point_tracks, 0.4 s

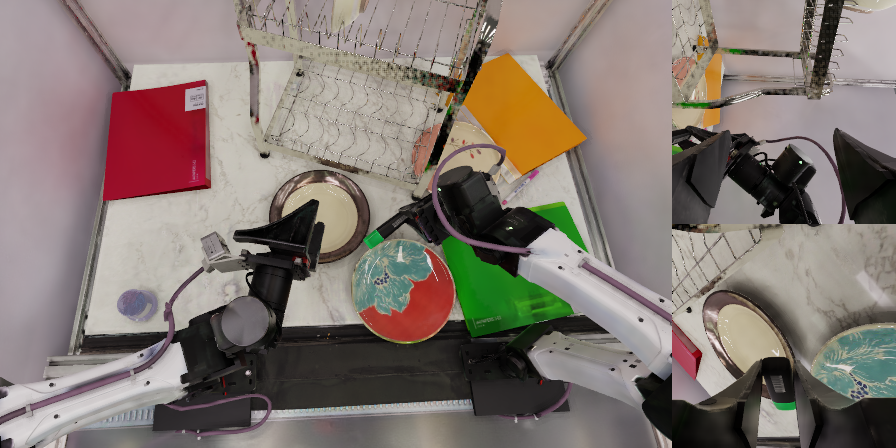R 147 -20 745, -22 -27 94, 51 79 34, 24. L -38 -7 578, 19 -92 35, -4 -36 -93, 83. Camera 815, 1 -35 -94
0: (440.1, 230.9, 0.632)
1: (405.9, 204.5, 0.737)
2: (415.9, 222.5, 0.752)
10: (293.4, 297.1, 0.536)
11: (307.6, 205.9, 0.530)
12: (314.6, 231.2, 0.626)

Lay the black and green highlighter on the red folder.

0: (379.4, 249.4, 0.584)
1: (357.3, 190.1, 0.648)
2: (358.5, 197.6, 0.664)
10: (302.2, 294.3, 0.569)
11: (310.4, 207.9, 0.575)
12: (313.8, 236.1, 0.668)
